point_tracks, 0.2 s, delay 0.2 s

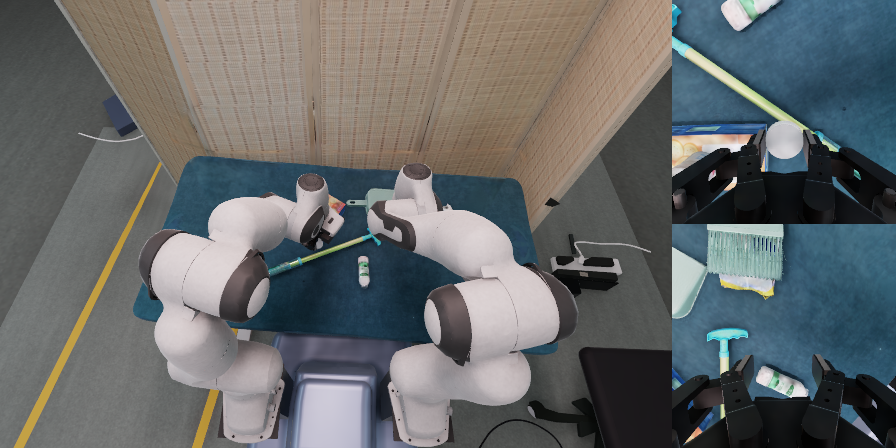R 199 41 1178, 0 53 85, 46 75 -47, 57. L -63 58 1228, 0 51 86, -53 73 -43, 36. Camera 1208, 0 -52 -86
0: (403.6, 216.6, 1.076)
1: (391.3, 227.7, 1.196)
2: (404.3, 246.2, 1.160)
10: (315.3, 223.1, 1.125)
11: (312.4, 247.7, 1.216)
12: (321.7, 235.2, 1.240)

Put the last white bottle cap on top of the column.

0: (403.5, 216.5, 1.077)
1: (391.2, 227.7, 1.197)
2: (404.3, 246.2, 1.160)
10: (316.4, 185.3, 1.106)
11: (316.4, 209.5, 1.204)
12: (319.8, 205.2, 1.213)
